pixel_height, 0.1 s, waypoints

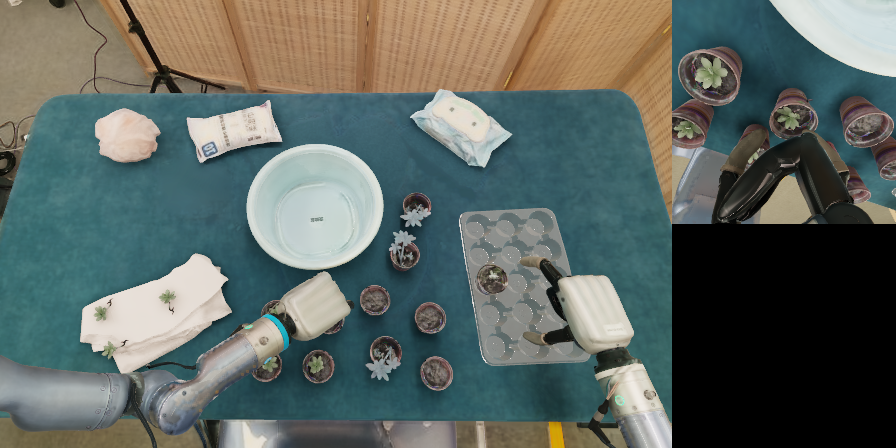R 291 703 149, -65 72 24, -4 -34 94, 102, tips -24 72 137, -34 160 141, -29 81 87, -42 78 75, -55 82 61. L -41 780 138, 12 97 -23, 87 1 48, 37, tips 29 90 118, 49 123 135, 46 76 89, 53 76 66, 69 76 56. Camera 859, -2 93 37, 100 2 0

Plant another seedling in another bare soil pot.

L314315087500499500508t500500500i500499500
